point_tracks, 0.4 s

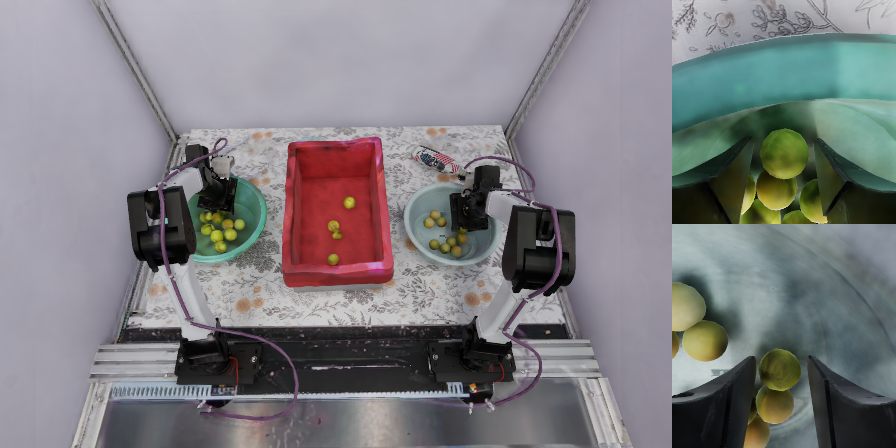R 365 7 1071, 0 10 99, 100 -2 1, 44. L -341 -48 1114, 9 12 99, 98 15 -11, 50. Camera 956, -1 -50 -86
0: (477.1, 222.1, 0.952)
1: (450.2, 226.7, 1.071)
2: (472.1, 226.3, 1.072)
10: (206.2, 200.8, 0.996)
11: (234.5, 209.9, 1.111)
12: (212.6, 206.5, 1.118)

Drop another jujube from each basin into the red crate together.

0: (477.0, 222.1, 0.952)
1: (454.5, 226.6, 1.071)
2: (467.5, 226.3, 1.072)
10: (206.5, 201.0, 0.997)
11: (230.6, 209.5, 1.113)
12: (217.3, 207.3, 1.118)
